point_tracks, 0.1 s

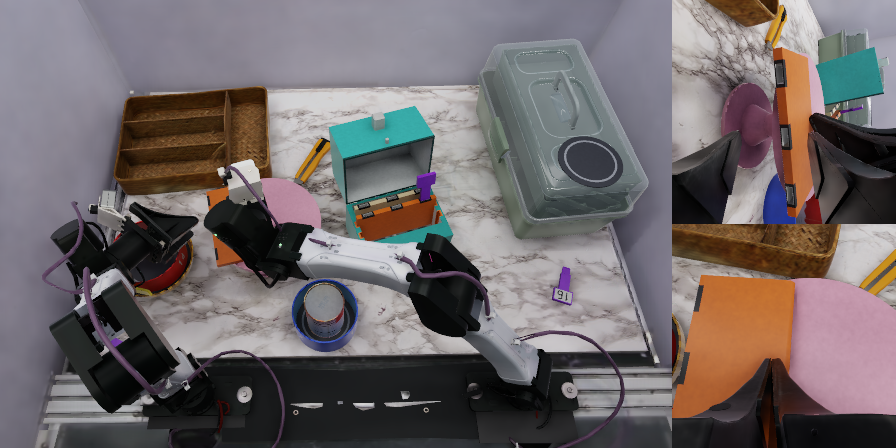R -176 -22 945, -31 -55 78, 94 -30 16, 0. L -298 5 943, 50 -61 61, 41 -45 -79, 53. Camera 956, -1 -48 -88
0: (257.3, 248.5, 0.852)
1: (241.5, 214.3, 0.943)
2: (251.4, 211.3, 0.947)
10: (138.6, 267.3, 0.869)
11: (187.7, 218.1, 0.914)
12: (181.7, 234.8, 0.972)

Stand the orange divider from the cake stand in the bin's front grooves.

0: (257.6, 252.8, 0.852)
1: (243.1, 218.5, 0.946)
2: (252.9, 215.5, 0.949)
10: (138.6, 267.3, 0.869)
11: (187.8, 217.9, 0.913)
12: (181.6, 234.8, 0.972)
